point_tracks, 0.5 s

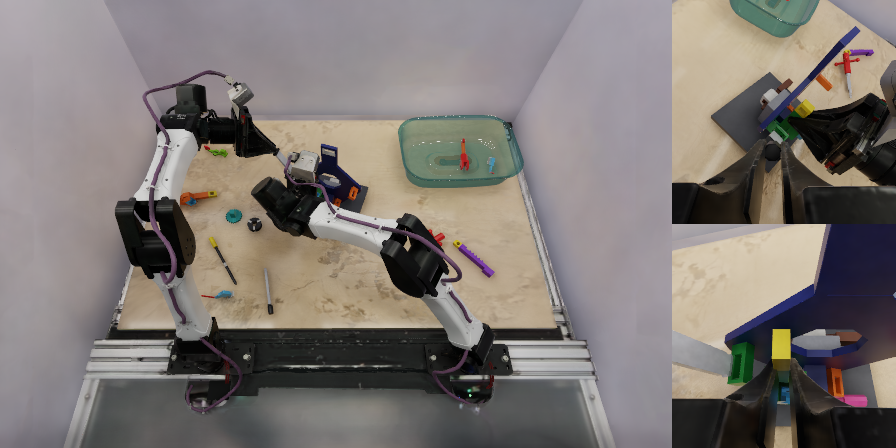R -60 -109 983, 30 -68 67, 95 27 -15, 10. L -157 -190 913, 92 -8 39, 36 59 -72, 13. Camera 954, 0 -48 -87
0: (296.1, 212.4, 0.903)
1: (307.7, 180.5, 0.985)
2: (318.5, 183.4, 0.981)
10: (219.6, 145.7, 0.866)
11: (272.7, 148.6, 0.902)
12: (269.4, 142.7, 0.925)

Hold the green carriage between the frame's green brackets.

0: (296.0, 212.4, 0.903)
1: (309.4, 181.0, 0.984)
2: (316.7, 182.9, 0.981)
10: (219.9, 145.5, 0.866)
11: (272.5, 147.2, 0.904)
12: (270.6, 143.5, 0.919)
